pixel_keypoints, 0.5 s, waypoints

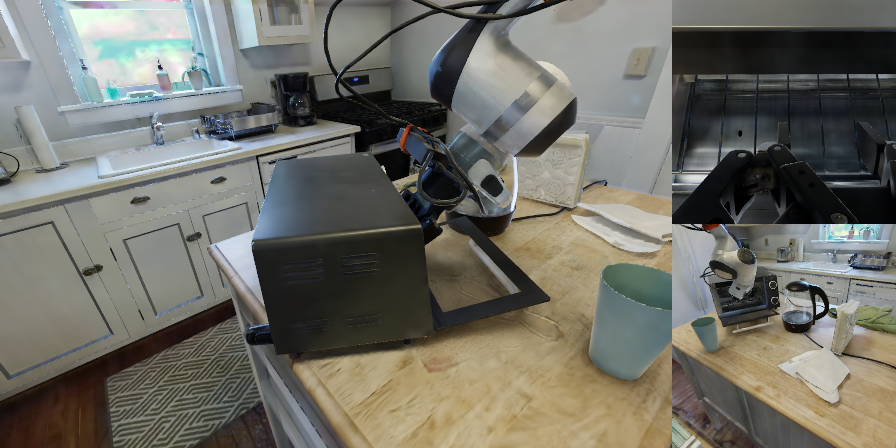R 87 39 570, -62 72 32, -7 -45 89, 53. Camera 389, -8 -89 -45

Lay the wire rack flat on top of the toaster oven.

R622453502575537534569523472
